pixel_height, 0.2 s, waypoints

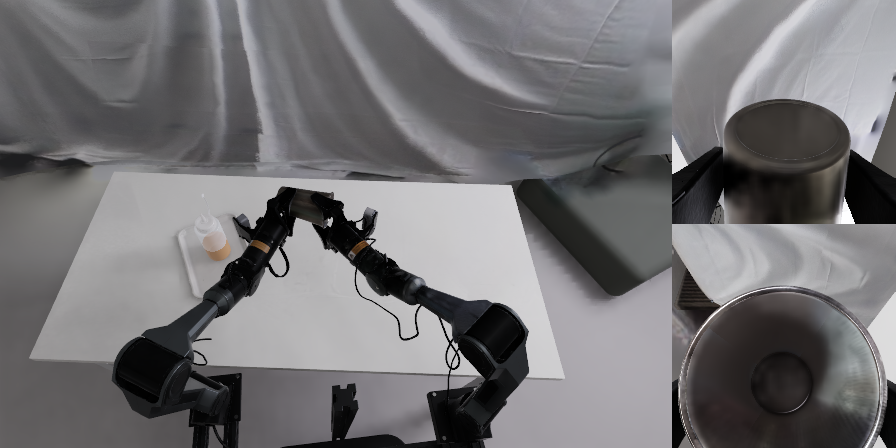R -32 735 508, -66 0 75, -1 100 0, 98. L -97 734 534, 41 1 91, 1 -100 0, 68. Camera 1033, 1 84 54, 100 -1 0

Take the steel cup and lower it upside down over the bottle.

R320214300500501501501 L281200302502497506459
